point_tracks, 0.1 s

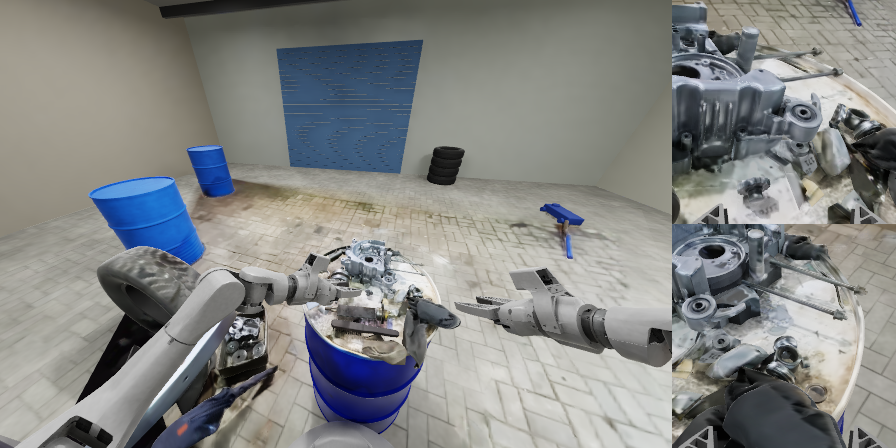R 378 223 544, -19 24 95, 97 -13 22, 65. L 49 215 652, 69 23 69, 67 15 -72, 61. Base. Camera 669, 0 -86 -51
0: (516.5, 311.4, 0.430)
1: (458.0, 306.6, 0.535)
2: (482.8, 300.0, 0.553)
10: (324.7, 287.8, 0.570)
11: (359.8, 292.8, 0.623)
12: (342.2, 283.4, 0.682)
base: (0.000, 0.000, 0.000)

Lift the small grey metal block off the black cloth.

0: (516.6, 311.5, 0.429)
1: (458.0, 306.6, 0.534)
2: (482.8, 300.0, 0.553)
10: (334.9, 289.8, 0.593)
11: (366.6, 293.8, 0.653)
12: (348.1, 285.7, 0.708)
